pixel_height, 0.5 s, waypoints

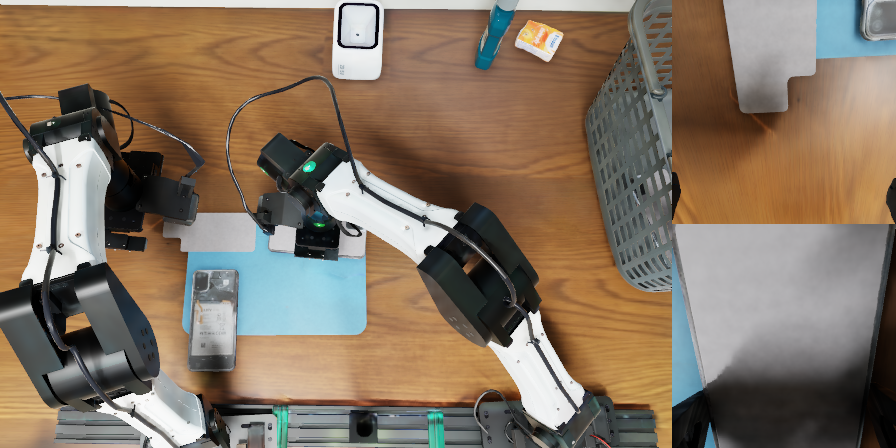R -31 903 277, -7 100 0, 8 1 100, 76. L -292 804 275, 1 100 -2, -9 -2 -100, 98. Camera 919, 0 95 31, 100 0 0

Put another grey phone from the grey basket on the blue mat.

R318230030503501502513 L144214115500500500499
